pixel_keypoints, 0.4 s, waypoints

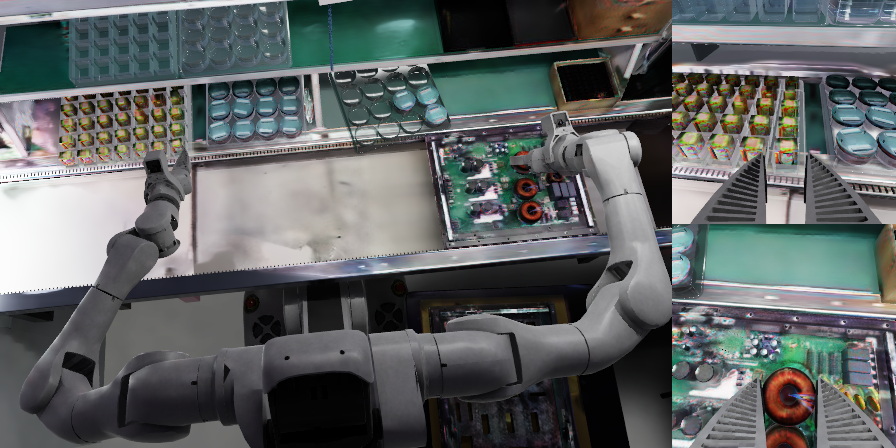R 486 -169 1310, -6 -9 99, 98 -18 4, 57. L -412 -175 1304, -15 -57 80, 98 -19 5, 43. Camera 1252, -2 -32 -95

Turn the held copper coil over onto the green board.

R709399505675405505701398505 L334431505351392505329398505
